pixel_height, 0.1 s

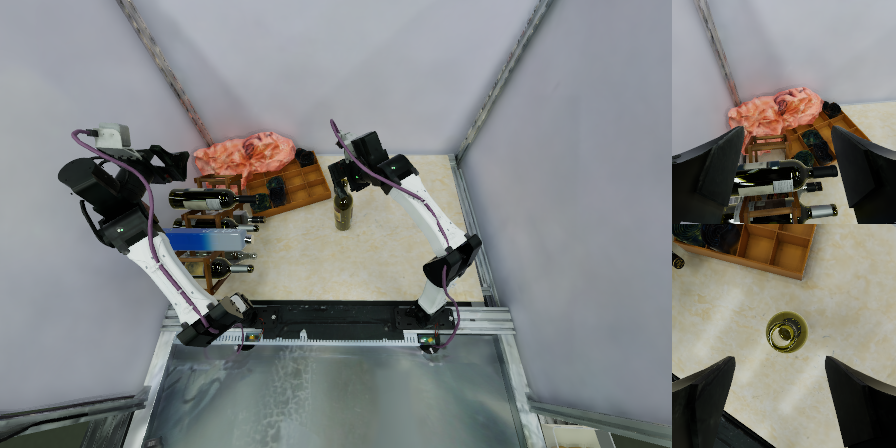R 24 667 506, -45 70 56, 82 8 56, 87. L -426 467 454, 10 0 99, 99 -1 -10, 86. Camera 973, -2 88 47, 100 2 0

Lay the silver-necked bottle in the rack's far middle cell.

R345179314511498497501 L166152506500500500501
